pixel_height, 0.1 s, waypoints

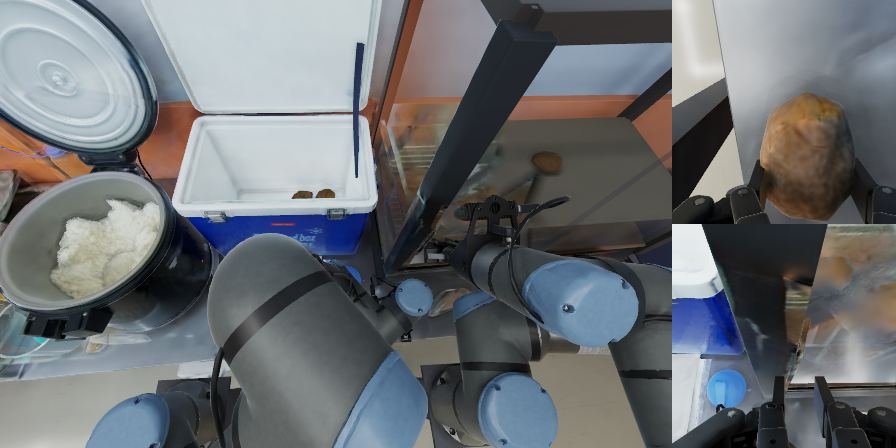R 225 514 231, -5 82 57, 100 0 8, 22. L 215 897 148, 11 99 1, -5 0 100, 55. Camera 942, 2 88 47, 100 -3 0

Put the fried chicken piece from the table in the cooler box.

R442244427499500501499 L398320051500499500490
